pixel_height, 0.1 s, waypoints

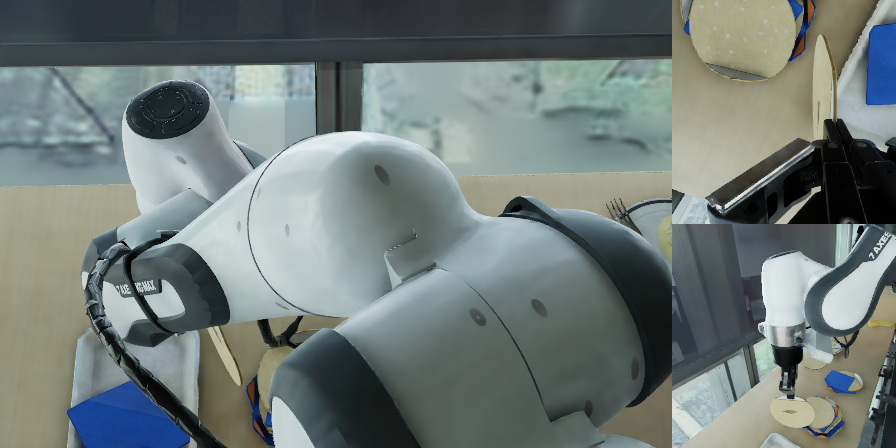R -137 1033 551, 0 100 0, -89 0 -46, 3. Camera 1211, 0 85 53, 100 0 0

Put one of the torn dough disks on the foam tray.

R205302177499499500499
